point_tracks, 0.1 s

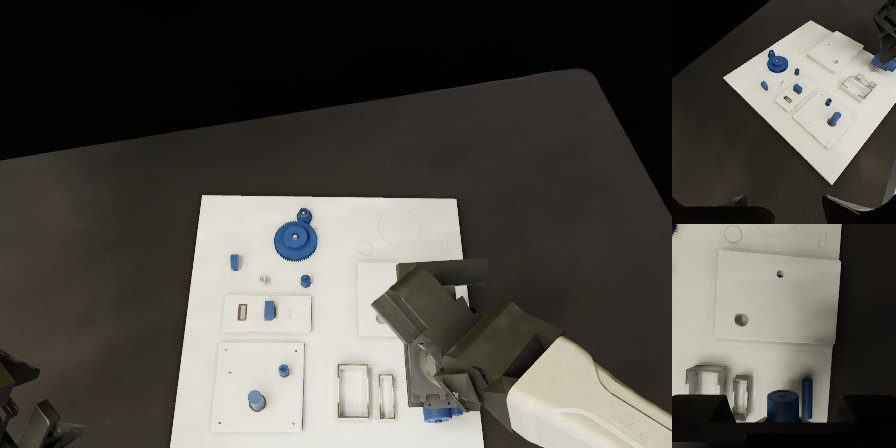R 116 196 662, 0 17 99, 100 -6 1, 29. L -279 177 548, 49 -14 86, 71 63 -31, 74. Camera 744, 3 -46 -89
0: (456.1, 406.8, 0.544)
1: (414.4, 392.5, 0.662)
2: (455.7, 390.0, 0.662)
10: (-92.4, 469.5, 0.445)
11: (76.8, 442.1, 0.533)
12: (22.7, 371.6, 0.562)

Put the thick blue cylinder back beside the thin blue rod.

0: (457.4, 405.5, 0.552)
1: (423.7, 386.9, 0.671)
2: (440.3, 385.7, 0.672)
10: (-92.5, 469.4, 0.445)
11: (76.8, 442.0, 0.533)
12: (22.7, 371.4, 0.562)
